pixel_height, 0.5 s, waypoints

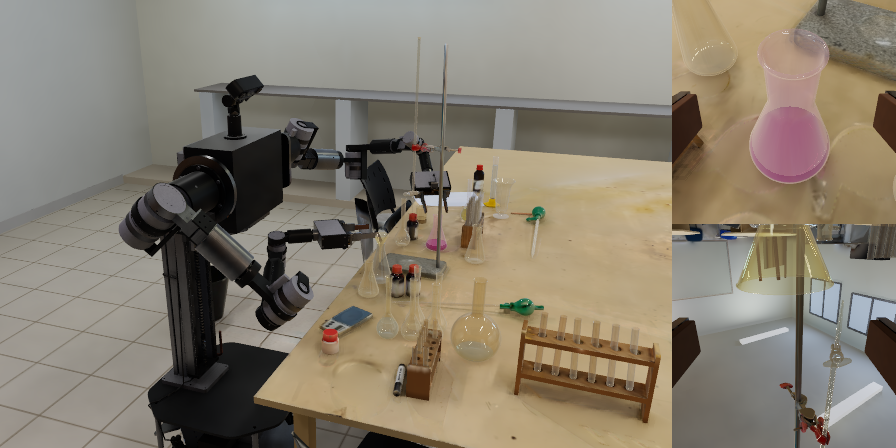R 102 697 1842, 98 0 21, -21 0 98, 71. L 370 736 2175, 9 57 -82, -99 0 -11, 72. Camera 874, 0 34 94, 100 0 0

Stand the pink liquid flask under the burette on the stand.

R368231177500500500501 L436215124500501500491
